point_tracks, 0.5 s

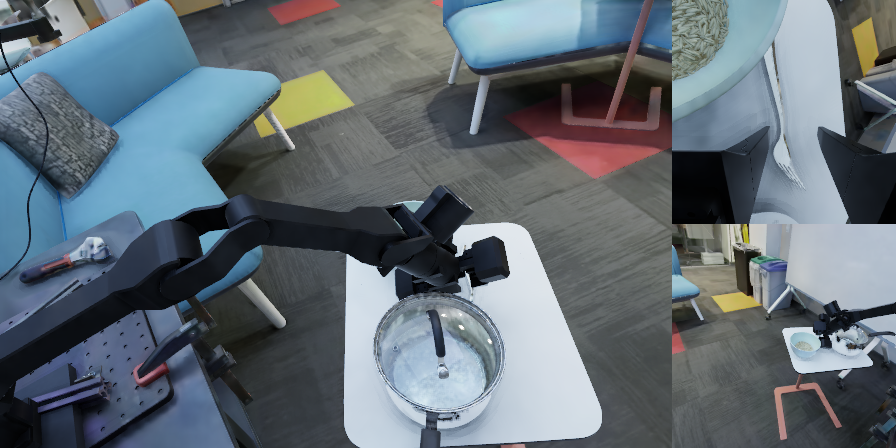R 225 103 684, 71 37 61, 71 -33 -62, 45. Camera 628, -18 -69 -70
0: (429.5, 263.1, 0.611)
1: (452.8, 289.4, 0.704)
2: (488.0, 280.3, 0.664)

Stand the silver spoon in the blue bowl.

0: (428.7, 266.4, 0.614)
1: (454.0, 293.5, 0.704)
2: (489.3, 287.7, 0.660)
